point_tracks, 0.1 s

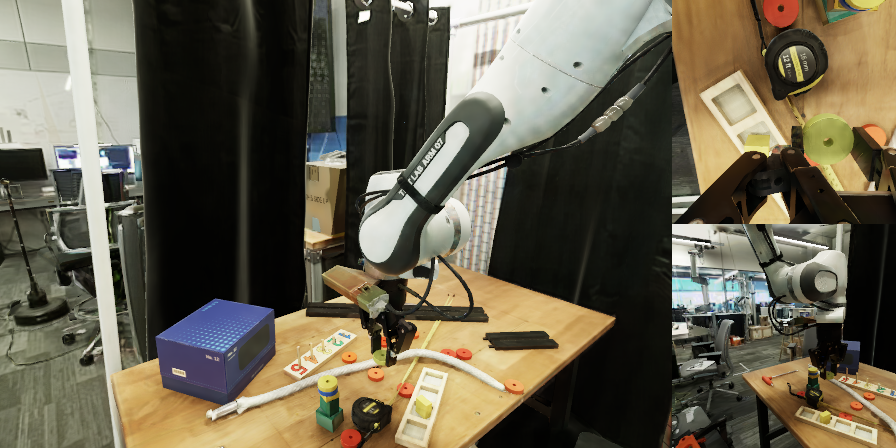R 89 246 693, -2 97 25, -55 -22 81, 36. Camera 531, -1 -97 -25
0: (386.6, 296.0, 0.663)
1: (393.0, 362.1, 0.670)
2: (373.8, 347.1, 0.715)

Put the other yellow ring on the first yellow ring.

0: (352.4, 287.7, 0.639)
1: (355.8, 351.3, 0.661)
2: (349.3, 346.1, 0.677)
